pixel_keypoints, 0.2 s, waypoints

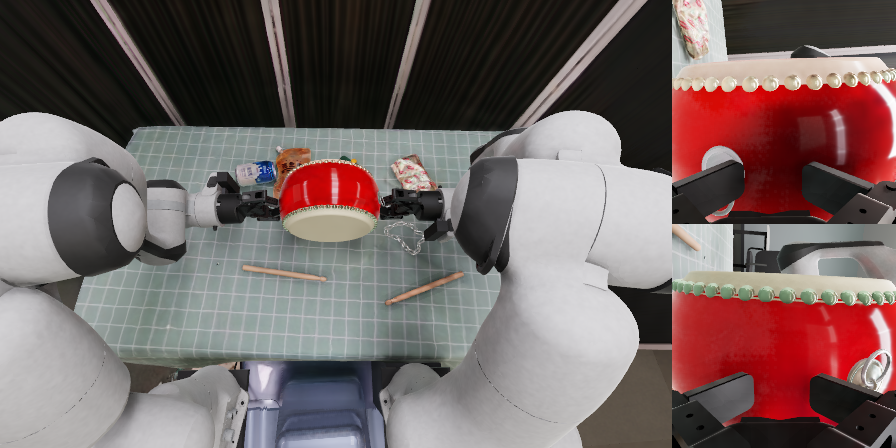R 94 -45 740, -100 0 -5, 5 -30 -95, 42. L -124 -43 743, 100 -4 -2, -3 -30 -95, 43. Camera 847, 1 -37 -93

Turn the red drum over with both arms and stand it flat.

R576474489526490481529460489 L410477482457461483462490476
